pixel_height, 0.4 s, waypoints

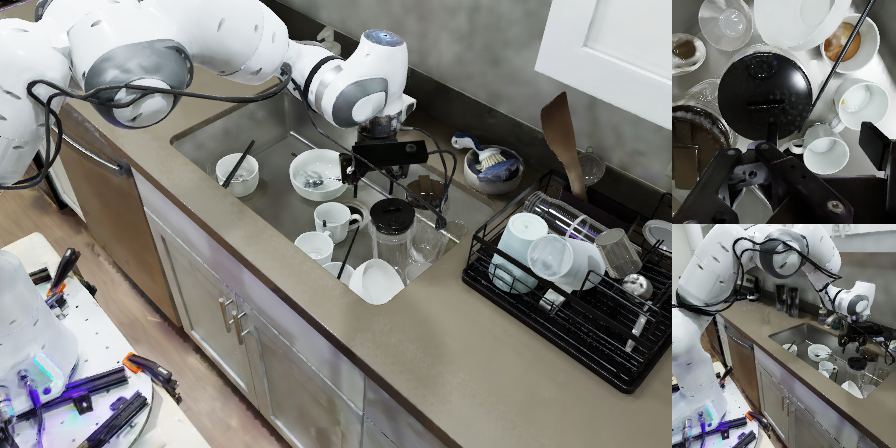R 64 818 892, -3 100 0, -99 -3 -15, 69. Camera 887, -1 72 70, 100 1 0

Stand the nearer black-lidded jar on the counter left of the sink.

R393195064500489497499
